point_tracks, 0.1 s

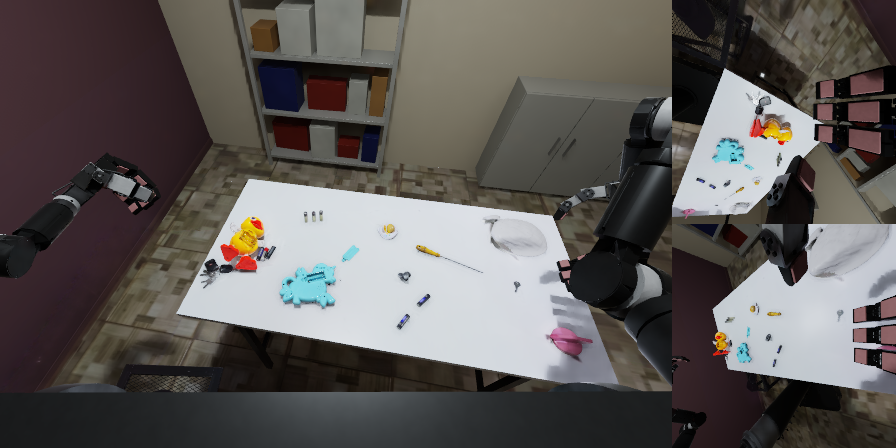R 562 21 732, 12 2 99, -23 97 1, 103, tips -35 86 166, 28 196 216, 26 224 193, 25 241 161. L -480 -69 751, 75 -48 44, 47 -8 -88, 50, tips -24 -98 157, -28 -149 164, -34 -170 139, -32 -188 111. Base. Camera 826, 0 -64 -77
0: (596.1, 233.2, 0.613)
1: (565.5, 208.7, 0.731)
2: (553.6, 256.1, 0.733)
3: (-0.035, 0.086, 0.166)
4: (0.028, 0.196, 0.216)
5: (0.026, 0.224, 0.193)
6: (0.025, 0.241, 0.161)
10: (98.4, 219.2, 0.698)
11: (149.0, 194.8, 0.720)
12: (151.6, 199.3, 0.782)
13: (-0.024, -0.098, 0.157)
14: (-0.028, -0.149, 0.164)
15: (-0.034, -0.170, 0.139)
16: (-0.032, -0.188, 0.111)
base: (0.000, 0.000, 0.000)

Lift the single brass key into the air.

0: (591.8, 236.6, 0.623)
1: (562.4, 211.9, 0.741)
2: (550.7, 258.5, 0.743)
4: (0.027, 0.196, 0.216)
6: (0.025, 0.242, 0.161)
10: (101.9, 222.8, 0.708)
11: (151.6, 198.6, 0.731)
12: (154.0, 202.7, 0.792)
13: (-0.024, -0.098, 0.158)
15: (-0.033, -0.170, 0.139)
